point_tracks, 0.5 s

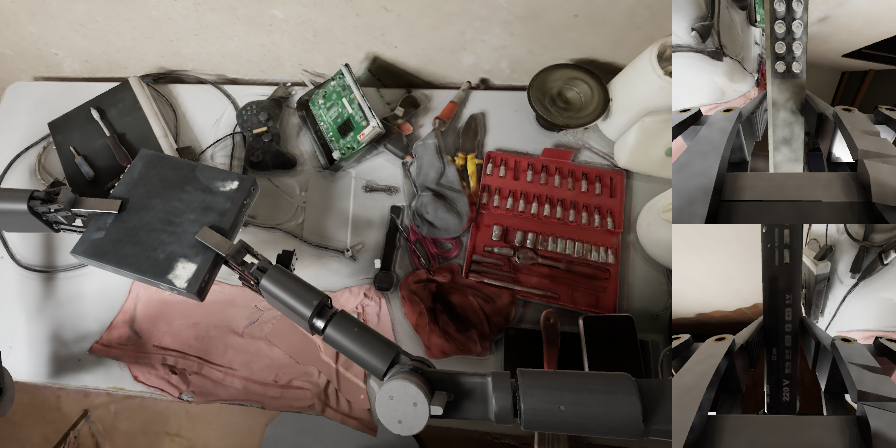R -178 28 623, -82 -48 30, 4 49 87, 34. L -328 -15 654, 100 3 -6, -4 -49 -87, 34. Camera 734, -9 -34 -93
0: (277.3, 287.4, 0.587)
1: (206.7, 234.9, 0.600)
2: (217.5, 251.7, 0.647)
10: (42.9, 211.9, 0.661)
11: (109.9, 205.0, 0.630)
12: (127.1, 223.2, 0.677)

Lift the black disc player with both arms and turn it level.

0: (279.5, 275.5, 0.606)
1: (210.7, 227.4, 0.620)
2: (220.1, 236.4, 0.657)
10: (52.5, 202.6, 0.680)
11: (117.1, 197.7, 0.649)
12: (131.4, 208.4, 0.686)
